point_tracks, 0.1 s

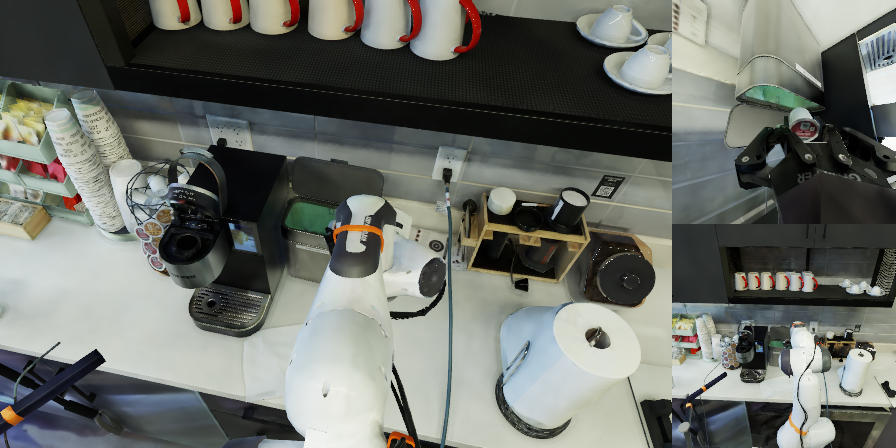R 8 9 997, -44 -23 87, -86 38 -34, 49. Camera 1029, 1 -65 -76
0: (365.2, 241.7, 0.893)
1: (352.1, 222.2, 1.009)
2: (326.3, 233.7, 0.986)

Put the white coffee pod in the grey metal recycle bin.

0: (365.8, 226.2, 0.938)
1: (347.1, 211.5, 1.047)
2: (336.4, 215.9, 1.038)
